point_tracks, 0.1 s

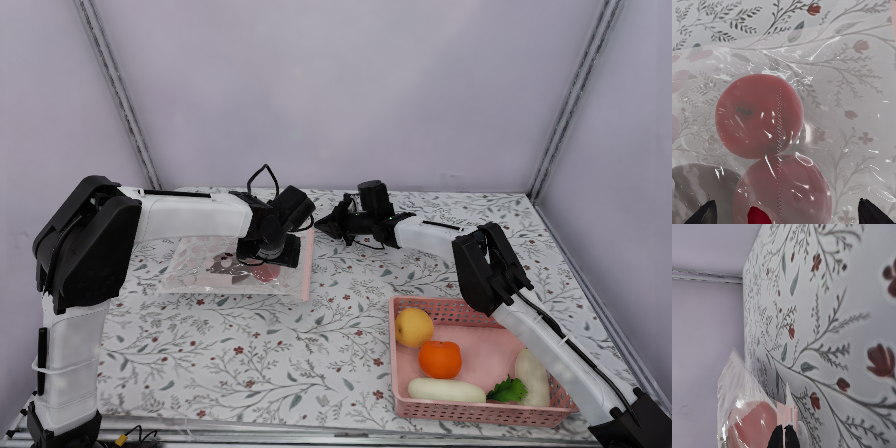R -46 2 965, -85 2 52, 38 71 59, 0. L -153 64 832, -19 23 95, 97 18 15, 80. Camera 668, -1 -76 -64
0: (358.9, 223.5, 0.903)
1: (316.9, 221.9, 0.959)
2: (320.0, 227.3, 0.971)
10: (269.4, 242.7, 0.718)
11: (290.3, 256.2, 0.840)
12: (246.2, 248.6, 0.825)

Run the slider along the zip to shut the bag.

0: (360.2, 227.9, 0.893)
1: (317.0, 228.3, 0.946)
2: (320.3, 233.9, 0.958)
10: (267.1, 245.0, 0.725)
11: (289.4, 260.7, 0.845)
12: (245.4, 253.8, 0.832)
